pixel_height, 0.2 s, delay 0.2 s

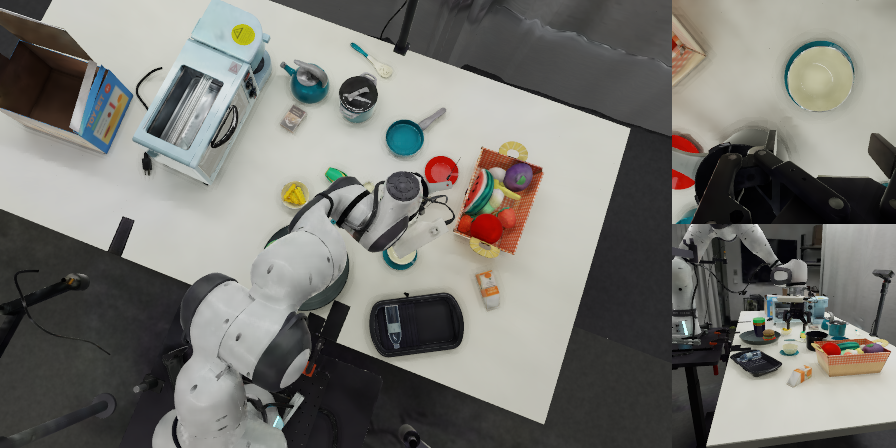R 163 1285 216, 8 99 -9, -87 3 -50, 88. Camera 1395, 0 98 17, 100 0 0

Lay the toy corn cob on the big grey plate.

R364195164502477505501
